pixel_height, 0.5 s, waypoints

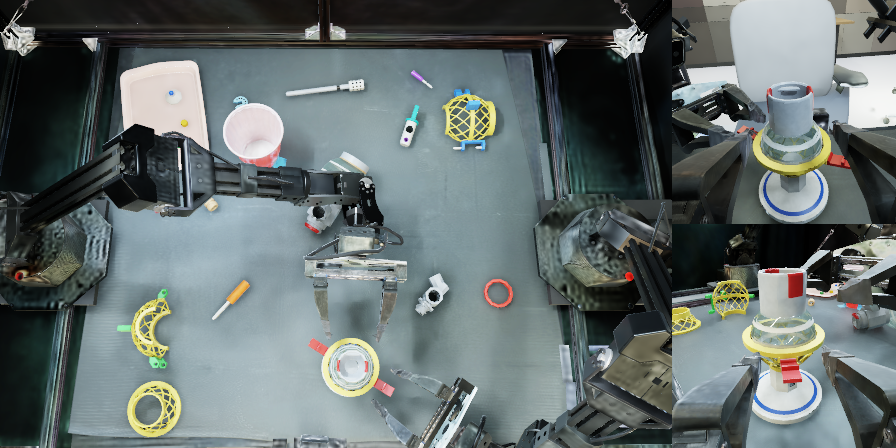R 83 844 -18, -82 -8 56, 56 -1 83, 45. L 31 805 61, -5 1 -100, -100 -1 5, 59. Camera 934, 1 96 27, 100 -1 0

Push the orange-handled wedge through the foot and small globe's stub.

R387388090500500500499 L353332130500500500498
